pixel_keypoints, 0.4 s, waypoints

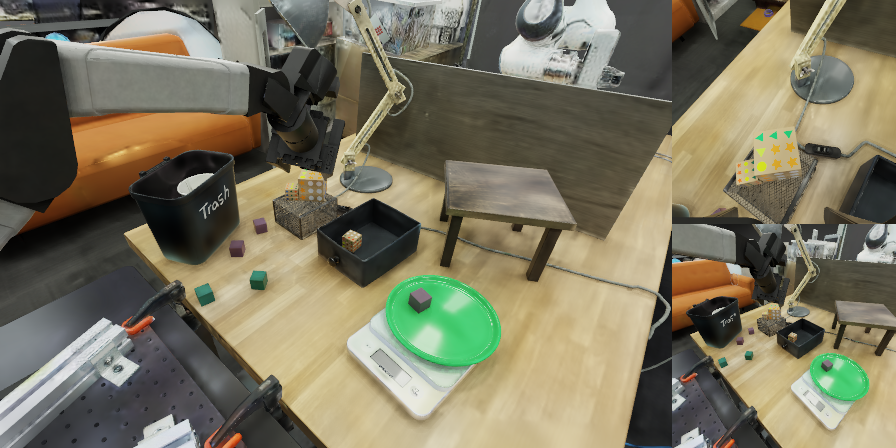R -58 -100 670, 12 7 99, 97 22 -13, 74. Camera 473, 0 -81 -59

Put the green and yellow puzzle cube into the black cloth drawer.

R459396545447411535495419541
